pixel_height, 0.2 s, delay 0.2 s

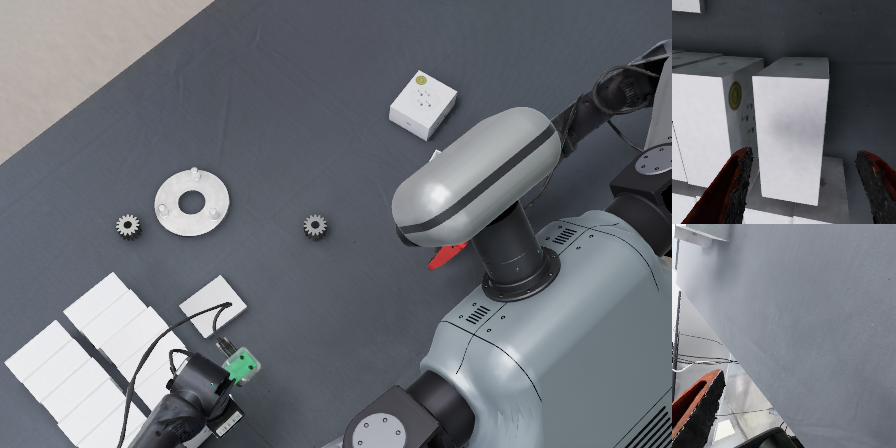R 169 1290 552, -64 59 -49, 23 76 61, 91. L -197 1266 296, -12 98 13, 69 18 -70, 54. Camera 1390, 0 90 43, 100 0 0

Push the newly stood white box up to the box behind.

R437256099500500500501 L206422122507500506459
